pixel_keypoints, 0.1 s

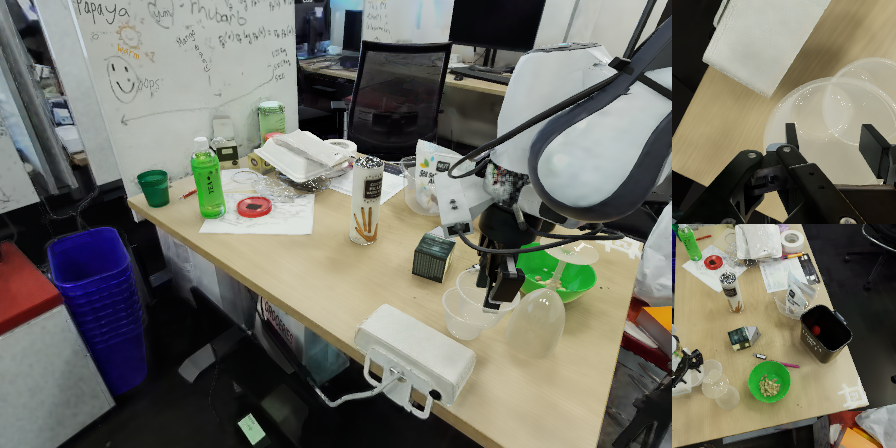R 230 107 579, -2 84 54, 14 -53 84, 50. Camera 527, 2 -85 -53

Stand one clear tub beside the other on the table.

R702526420692665410662599443
